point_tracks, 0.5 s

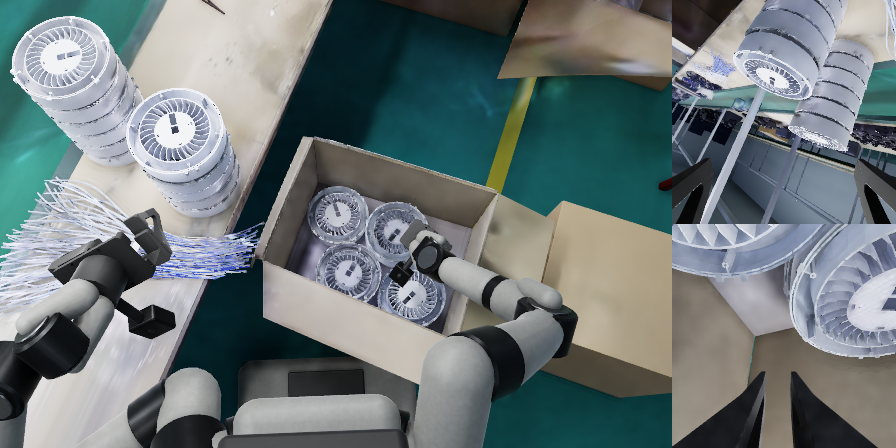R 223 44 1356, 29 1 96, -75 -61 23, 16. L -274 10 749, -2 -54 84, -86 43 26, 89. Camera 1075, 0 -32 -95
0: (423.4, 243.9, 1.241)
1: (436.7, 247.5, 1.351)
2: (424.7, 238.1, 1.360)
10: (94.6, 291.2, 0.648)
11: (93.9, 249.7, 0.763)
12: (158.4, 213.6, 0.735)

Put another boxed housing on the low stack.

0: (420.1, 245.8, 1.271)
1: (433.0, 248.5, 1.383)
2: (420.9, 239.2, 1.390)
10: (94.6, 291.1, 0.648)
11: (93.9, 249.6, 0.763)
12: (158.3, 213.6, 0.735)
